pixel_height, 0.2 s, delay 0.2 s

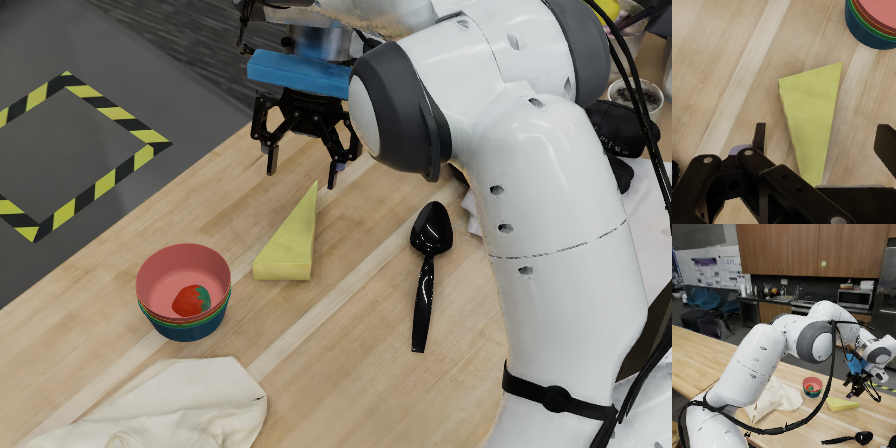R -45 1034 967, -14 87 -47, -95 2 30, 79. Camera 1157, 0 76 65, 100 0 0

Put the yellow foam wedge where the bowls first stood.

done
